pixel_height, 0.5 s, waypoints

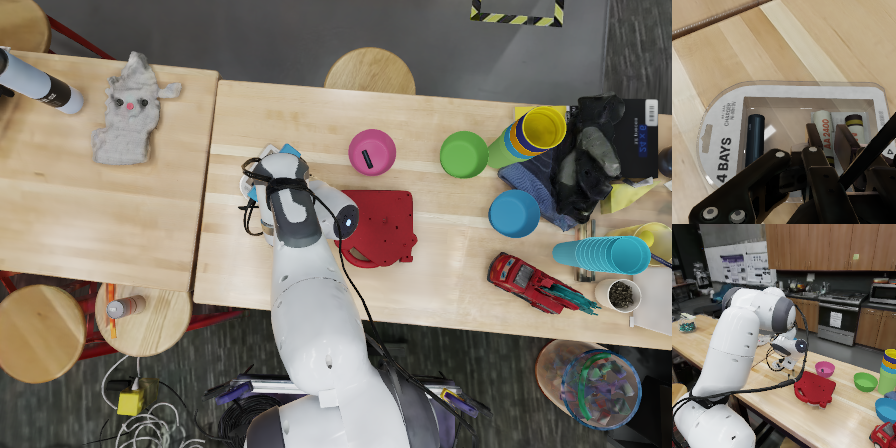R -187 928 194, -56 71 43, 61 0 79, 19. Camera 963, -3 100 6, 100 3 0

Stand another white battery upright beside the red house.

R273172019500500500499
